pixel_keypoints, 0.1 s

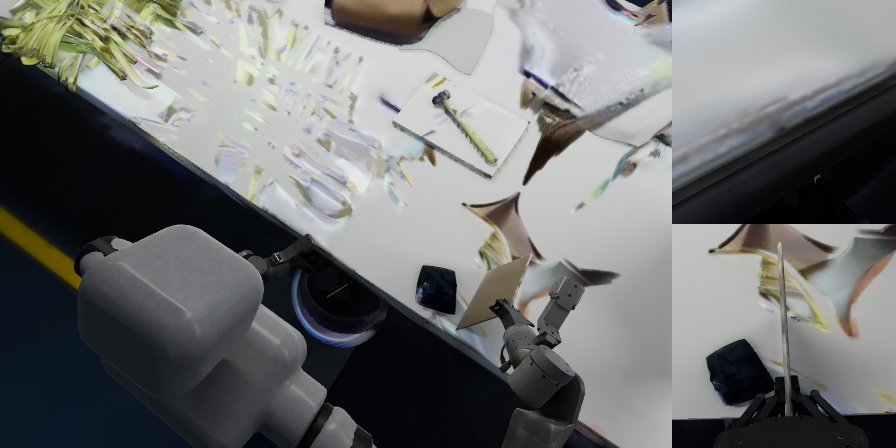R 376 178 790, 25 -22 94, 82 56 -9, 4. L -60 105 1154, 67 -10 73, 50 79 -35, 9. Camera 1014, 0 -30 -95

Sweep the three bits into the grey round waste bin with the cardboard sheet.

R677658508659612506667618508 L453558500483552502481545499
